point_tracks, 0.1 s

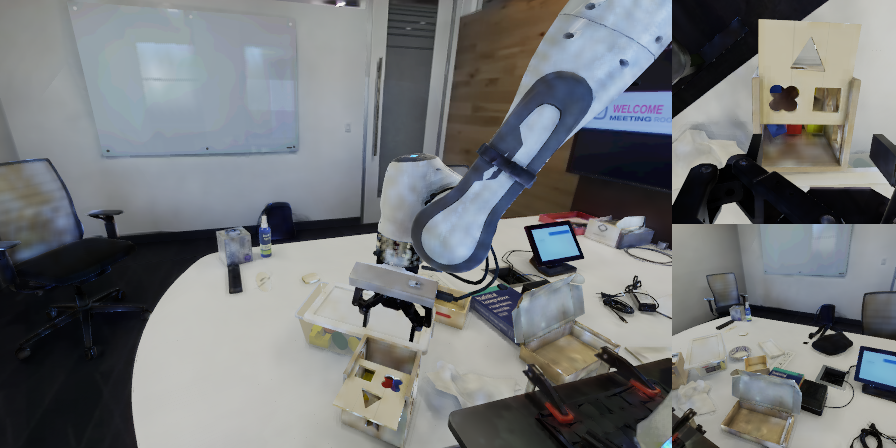R 103 213 643, -6 92 38, -92 -20 34, 88. Camera 679, 2 -93 -36
0: (395.8, 279.6, 0.598)
1: (415.6, 340.7, 0.624)
2: (362.1, 323.8, 0.661)

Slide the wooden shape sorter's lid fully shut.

0: (386.4, 283.1, 0.602)
1: (409.1, 344.2, 0.624)
2: (356.3, 328.2, 0.665)
